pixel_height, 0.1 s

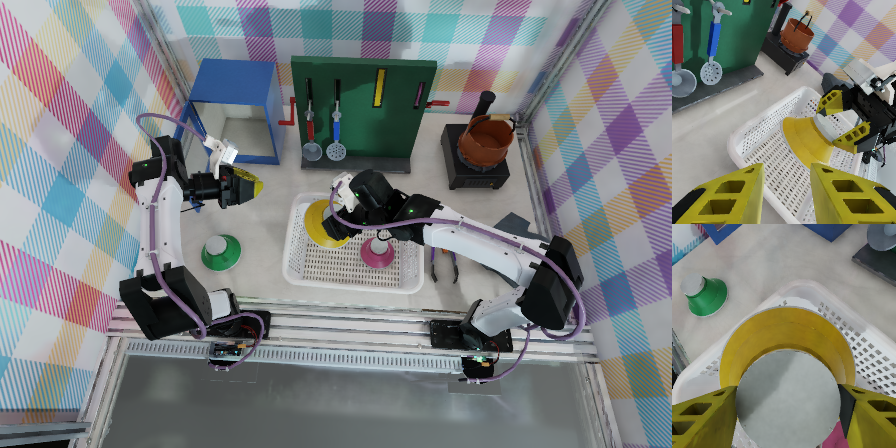R 6 747 408, -59 71 39, 68 17 71, 62. L -175 666 447, 87 37 33, 48 -46 -74, 28. Camera 944, 0 89 46, 100 0 0

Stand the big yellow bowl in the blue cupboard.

R329189276510509543459 L258178292493503491499
